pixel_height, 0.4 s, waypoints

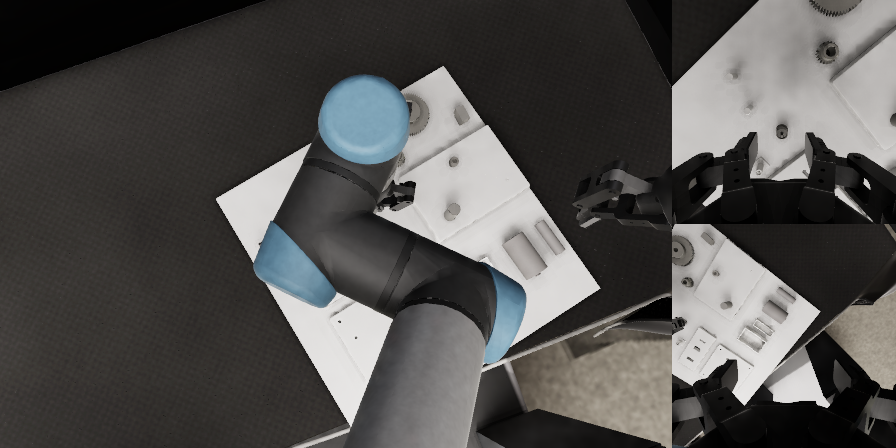R 269 534 103, -1 100 -3, 93 0 -37, 85. L 25 764 191, 0 100 0, 99 0 -16, 43. Camera 833, 0 98 21, 100 0 0

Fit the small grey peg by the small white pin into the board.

R637234299 L354210034500500500485
